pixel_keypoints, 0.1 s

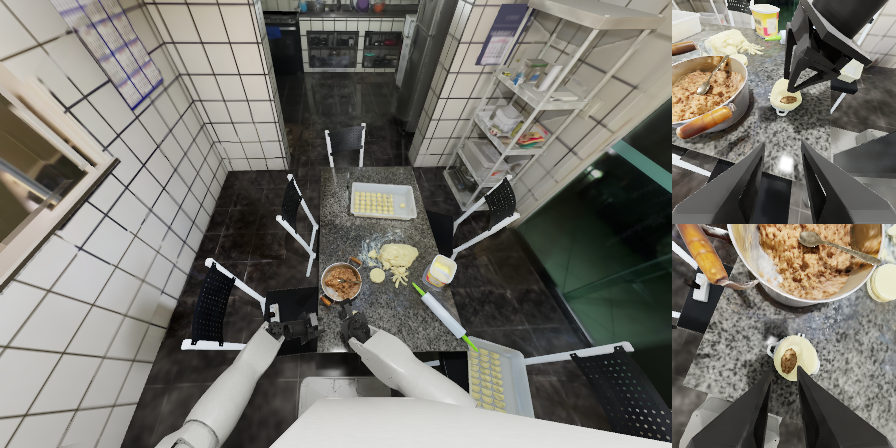R 65 405 898, -9 20 98, 92 -37 16, 29. L -56 417 884, 82 14 56, 26 77 -58, 44. Base. Camera 1050, 1 -59 -80

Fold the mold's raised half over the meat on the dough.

R525653502511649496524636504 L460656500488661504485641496 B500500500
